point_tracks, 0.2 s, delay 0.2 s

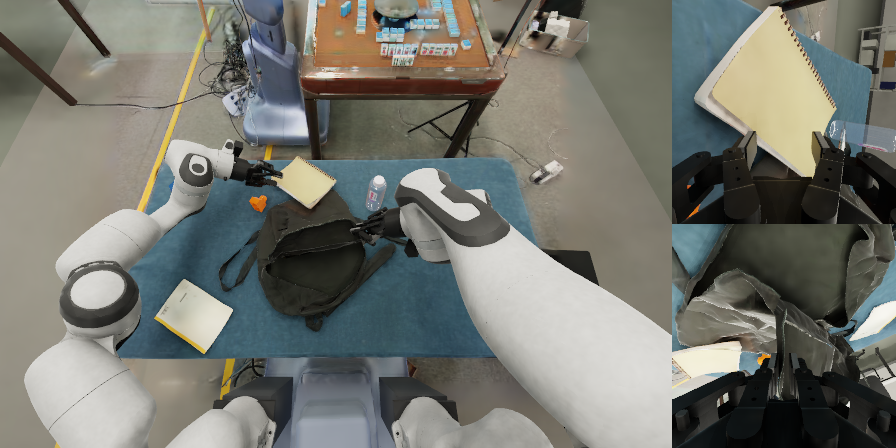R 62 15 739, -72 14 68, -44 67 -60, 10. L -216 -161 955, 82 15 55, 56 -37 -74, 50. Camera 890, -1 -39 -92
0: (396.1, 222.9, 0.658)
1: (360.4, 225.6, 0.749)
2: (356.1, 233.0, 0.730)
10: (241.4, 170.1, 0.889)
11: (279.5, 174.0, 0.929)
12: (271.8, 183.7, 0.981)

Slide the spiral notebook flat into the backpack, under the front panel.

0: (396.1, 223.0, 0.658)
1: (359.7, 226.8, 0.746)
2: (356.9, 231.8, 0.733)
10: (242.0, 170.6, 0.890)
11: (279.9, 174.5, 0.930)
12: (272.2, 184.2, 0.981)
